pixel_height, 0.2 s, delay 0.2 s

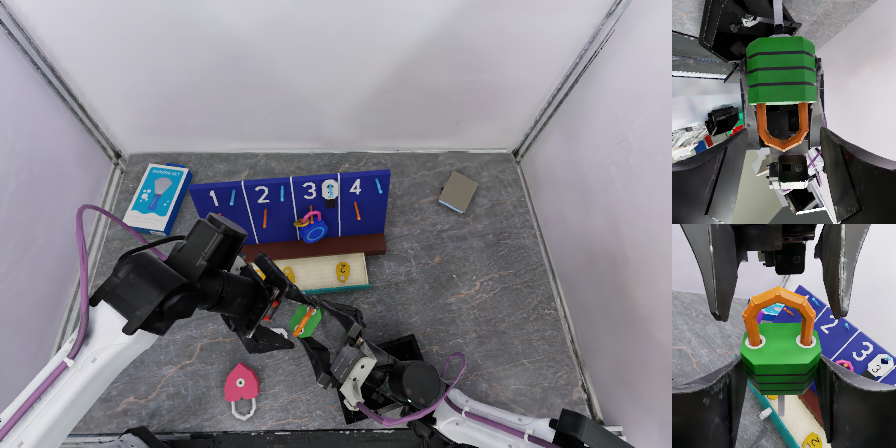R -38 645 161, -85 -25 47, 53 -43 73, 58. L -53 596 143, 63 78 4, 52 -45 72, 66. Camera 877, 1 88 47, 100 -1 0

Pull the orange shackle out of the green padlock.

R309317232500500500458 L299321274500502500501
